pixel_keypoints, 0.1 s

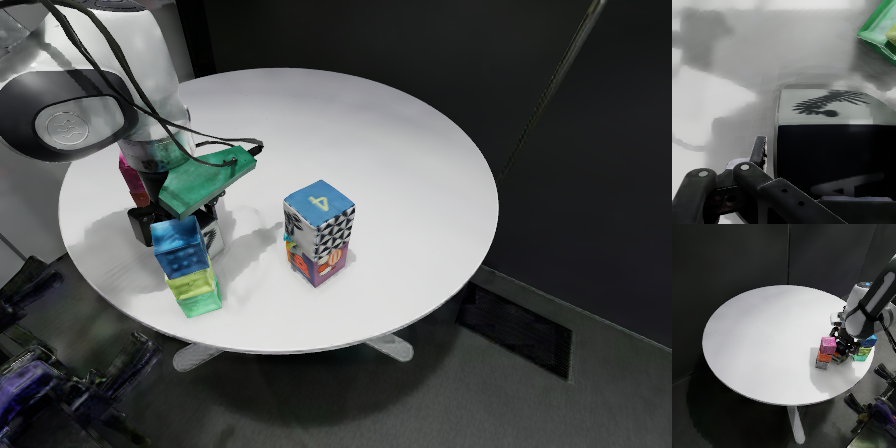R -245 18 564, -7 67 74, -56 58 -59, 84. Camera 493, 7 -67 -74

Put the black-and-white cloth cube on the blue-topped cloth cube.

R337435500372500480341534522
